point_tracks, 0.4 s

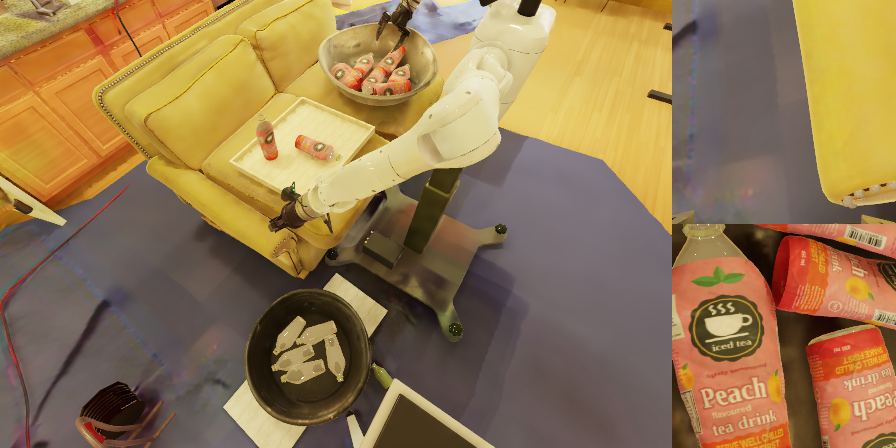R 230 -821 1368, -45 56 70, -73 -68 7, 84. L -179 6 951, -62 30 72, 63 -36 69, 55. Camera 1127, -2 -52 -85
0: (402.3, 16.2, 1.285)
1: (395.0, 51.0, 1.364)
2: (377.9, 36.5, 1.372)
10: (299.8, 213.5, 0.865)
11: (288.3, 221.6, 0.977)
12: (270.4, 230.3, 0.926)

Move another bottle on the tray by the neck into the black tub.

0: (397.7, 19.6, 1.254)
1: (389.7, 55.1, 1.326)
2: (372.0, 39.9, 1.334)
10: (297.4, 196.6, 0.874)
11: (287.1, 203.4, 0.989)
12: (269.1, 212.6, 0.940)
